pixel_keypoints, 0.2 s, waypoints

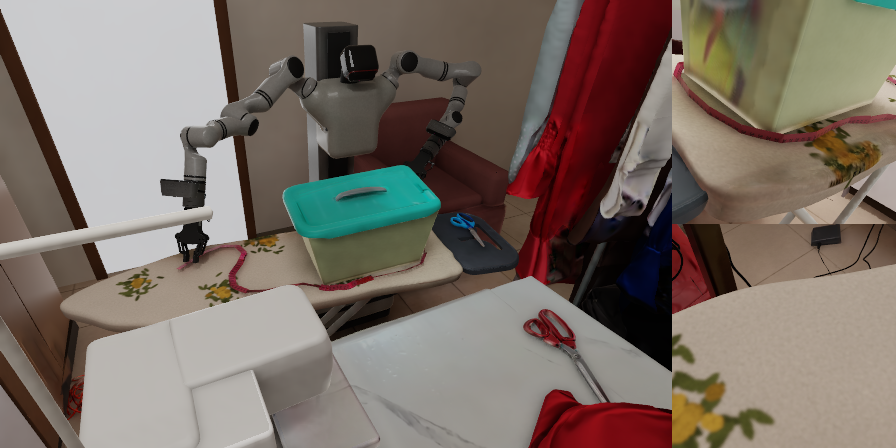R -394 92 1050, -7 99 7, -98 -9 20, 21. L 244 -150 1339, -59 73 -35, -81 -50 32, 49. Camera 644, 0 -85 -53

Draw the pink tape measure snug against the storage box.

R358485498365552497348549498 L598395534571423544590436534
